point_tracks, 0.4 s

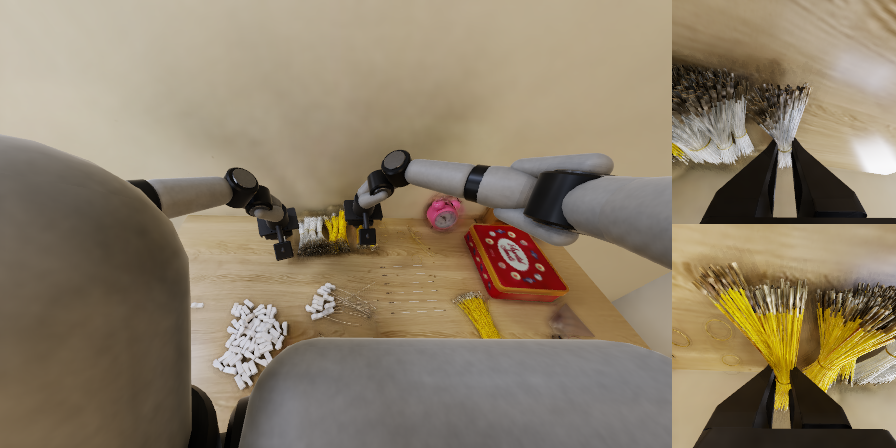R 71 7 701, -3 53 85, -100 3 -6, 11. L -159 37 674, -7 50 86, -96 21 -21, 14. Base. Camera 543, 0 -70 -72
0: (364.5, 202.4, 0.599)
1: (364.2, 225.9, 0.701)
2: (354.1, 226.3, 0.700)
10: (276.0, 214.7, 0.570)
11: (276.3, 237.6, 0.670)
12: (288.0, 235.1, 0.677)
base: (0.000, 0.000, 0.000)

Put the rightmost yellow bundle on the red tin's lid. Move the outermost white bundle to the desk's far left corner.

0: (376.2, 203.0, 0.577)
1: (372.8, 227.6, 0.679)
2: (364.5, 227.7, 0.678)
10: (269.0, 213.9, 0.562)
11: (272.3, 237.4, 0.663)
12: (281.9, 235.4, 0.668)
base: (0.000, 0.000, 0.001)
